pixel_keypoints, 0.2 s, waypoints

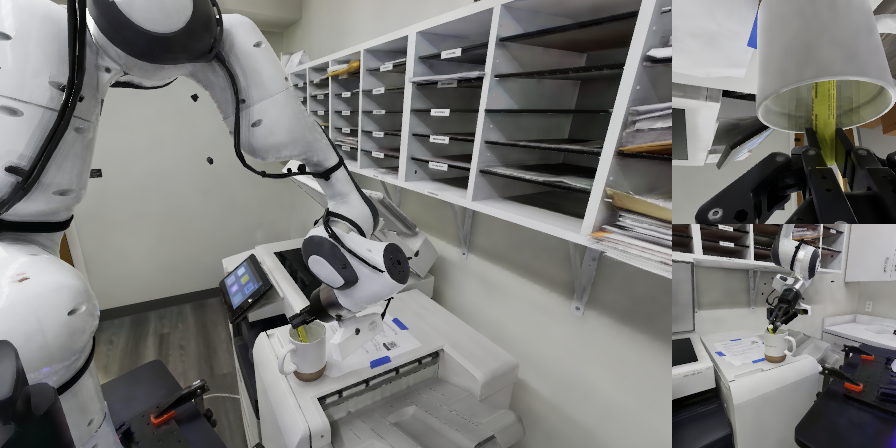R -88 227 769, -54 49 69, -69 21 -69, 18. Camera 592, 0 -95 -32

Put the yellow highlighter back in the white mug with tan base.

R490622499468643494461649510
